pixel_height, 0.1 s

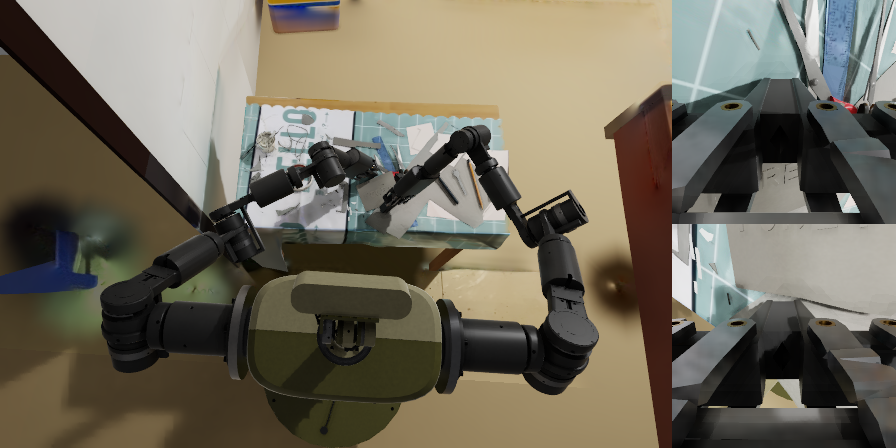R 169 1233 435, -45 87 -20, 83 49 28, 0. L 131 1238 553, 47 86 21, 81 -51 28, 0. Camera 1257, 1 96 30, 100 -1 0

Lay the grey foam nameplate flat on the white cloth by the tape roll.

R387207024500500500501 L374177019499500500500
